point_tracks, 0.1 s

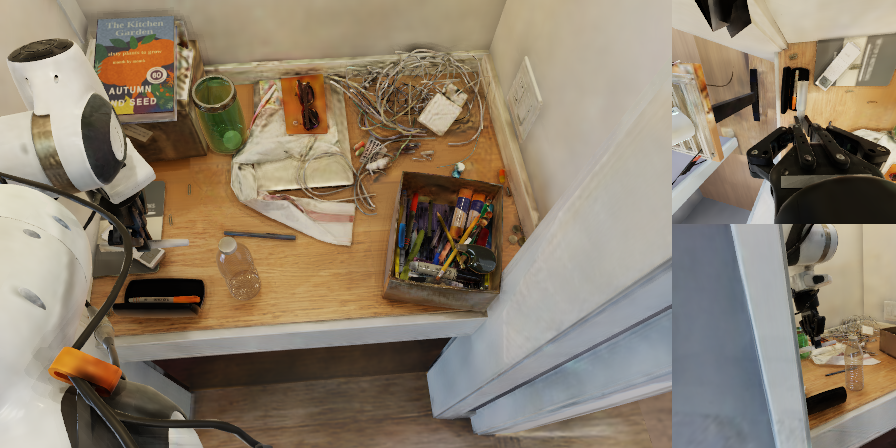R -313 28 815, 3 64 77, -7 -76 64, 13. Camera 943, 0 -46 -89
0: (115.5, 190.0, 0.723)
1: (140.9, 249.5, 0.804)
2: (144.5, 233.4, 0.826)

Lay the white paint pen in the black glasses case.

0: (116.1, 202.1, 0.758)
1: (140.2, 255.5, 0.842)
2: (142.6, 246.1, 0.855)
